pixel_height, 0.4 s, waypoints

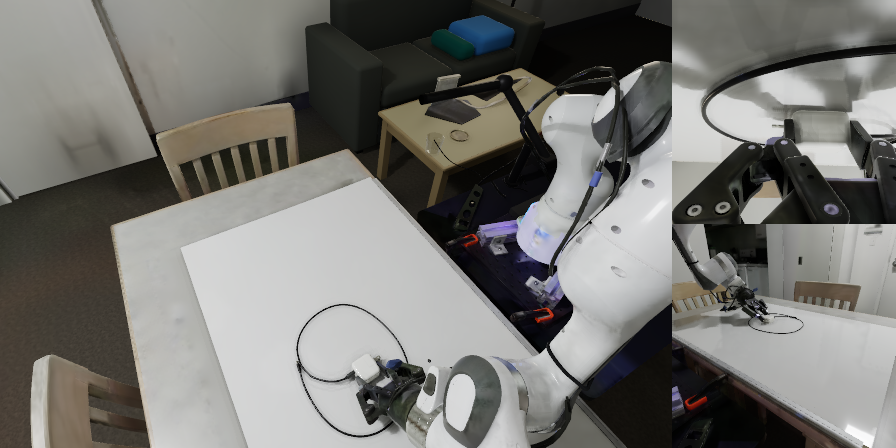R 69 763 290, -45 61 65, -82 0 -57, 46. Camera 788, 0 74 67, 100 0 0

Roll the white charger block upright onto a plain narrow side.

R371374026500500500460
